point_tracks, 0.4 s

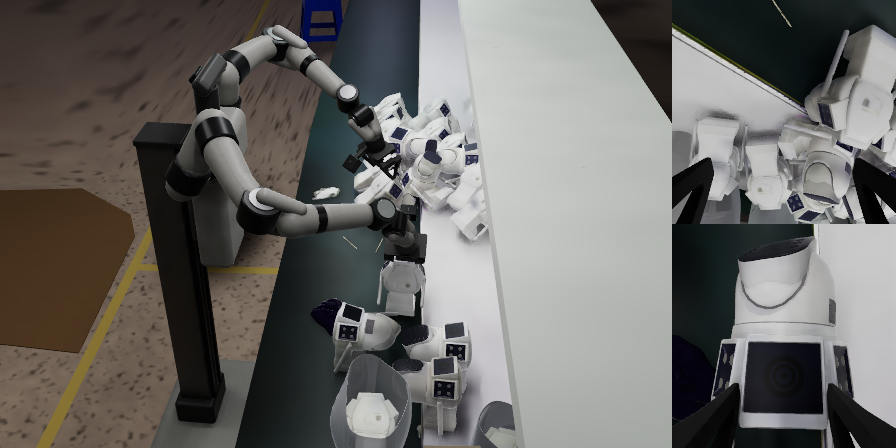R 176 90 1773, 6 45 89, 99 9 -11, 54. L 139 -160 2025, 28 66 69, -56 -48 68, 89. Camera 1278, 0 -83 -56
0: (406.2, 238.6, 1.666)
1: (390.1, 257.6, 1.777)
2: (419.1, 260.3, 1.769)
10: (373.4, 138.8, 1.942)
11: (372.4, 161.7, 2.062)
12: (394.9, 177.5, 1.988)

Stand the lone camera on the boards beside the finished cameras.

0: (412.5, 239.6, 1.641)
1: (415.5, 259.9, 1.748)
2: (427.4, 264.4, 1.732)
10: (373.3, 138.9, 1.942)
11: (372.2, 161.8, 2.063)
12: (394.9, 177.6, 1.988)
